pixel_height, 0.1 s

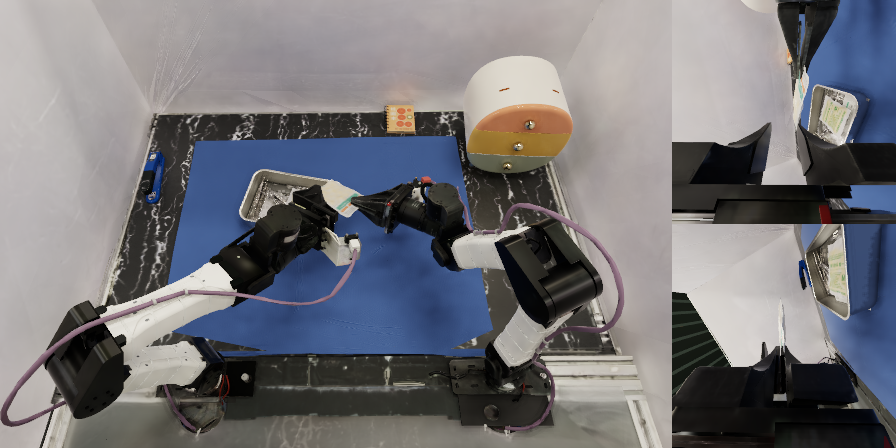R 33 772 507, -84 13 53, -10 92 -38, 4. L -52 727 481, 55 33 77, -8 94 -34, 39. Camera 944, -2 86 50, 100 2 0

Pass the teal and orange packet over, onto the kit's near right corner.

R381211166503496493496 L307199188468475508508
